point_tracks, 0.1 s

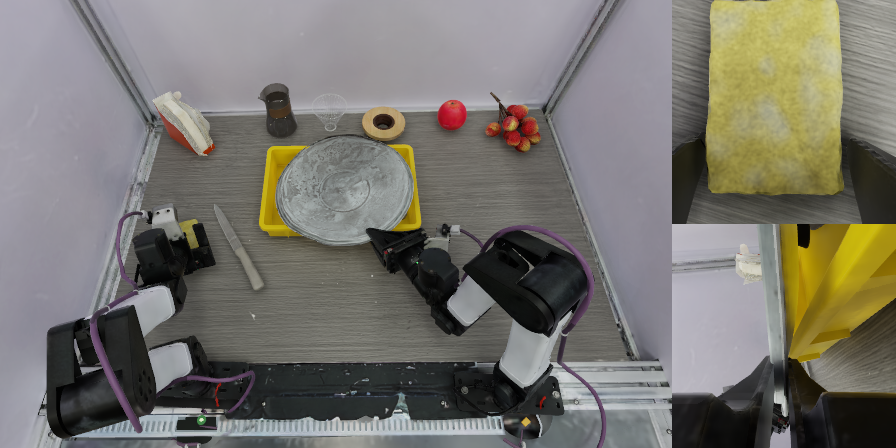R 82 22 874, -43 -67 61, 12 62 77, 9. L -354 66 930, -20 -40 89, 96 -25 11, 84. Camera 853, -3 -50 -87
0: (402.5, 274.7, 0.801)
1: (373.2, 229.9, 0.863)
2: (373.9, 237.7, 0.885)
10: (176.9, 279.1, 0.823)
11: (207.0, 246.7, 0.936)
12: (162.4, 258.1, 0.925)

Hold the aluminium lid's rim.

0: (402.6, 274.5, 0.801)
1: (373.4, 231.0, 0.866)
2: (373.8, 236.4, 0.881)
10: (176.9, 279.0, 0.823)
11: (206.9, 246.5, 0.936)
12: (162.4, 258.0, 0.925)
